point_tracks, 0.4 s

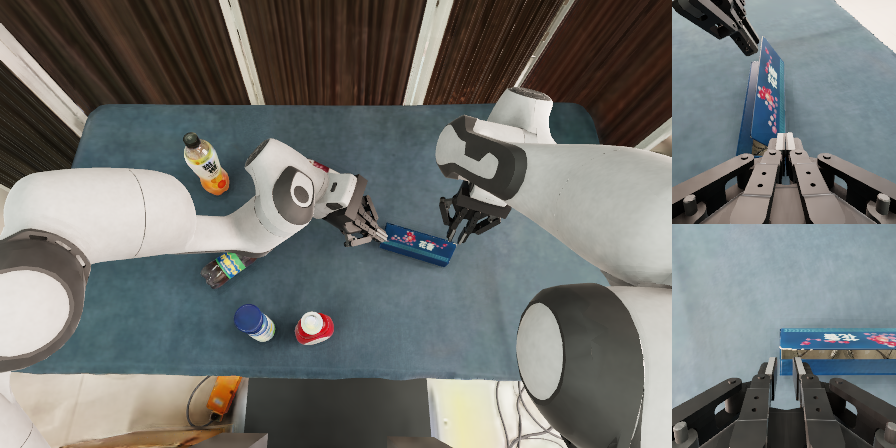R 269 23 838, -14 72 68, -95 -29 11, 16. L 96 25 845, 73 47 50, -31 88 -37, 1. Camera 863, 0 -39 -92
0: (478.9, 192.5, 0.756)
1: (465.3, 236.9, 0.836)
2: (449.4, 232.1, 0.840)
10: (340.1, 208.9, 0.785)
11: (377.5, 239.5, 0.841)
12: (380.1, 231.0, 0.849)

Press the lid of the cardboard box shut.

0: (487.6, 169.4, 0.755)
1: (473.6, 216.8, 0.833)
2: (457.4, 212.1, 0.837)
10: (344.4, 207.1, 0.787)
11: (381.4, 237.5, 0.843)
12: (383.8, 229.5, 0.851)
